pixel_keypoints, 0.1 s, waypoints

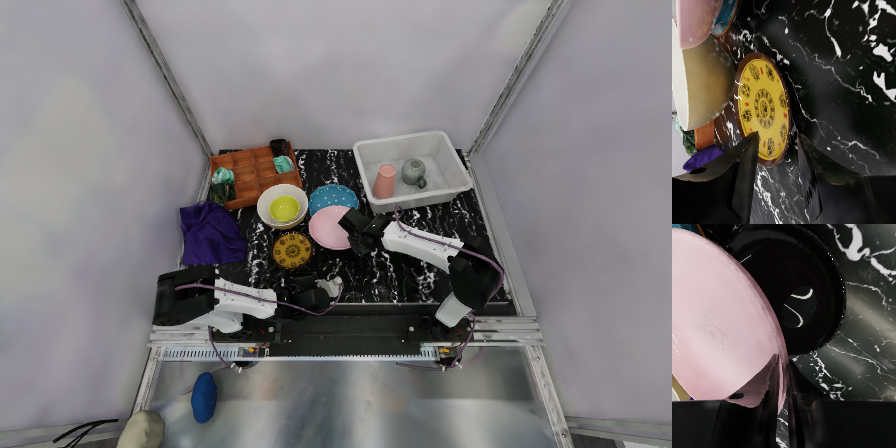R 63 68 971, 2 6 100, 48 88 -6, 4. L -104 157 967, 21 -49 84, 32 85 42, 29. Camera 971, 0 -51 -86

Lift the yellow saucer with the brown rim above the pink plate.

R516513520516503515518508518 L457608501472581503466561499
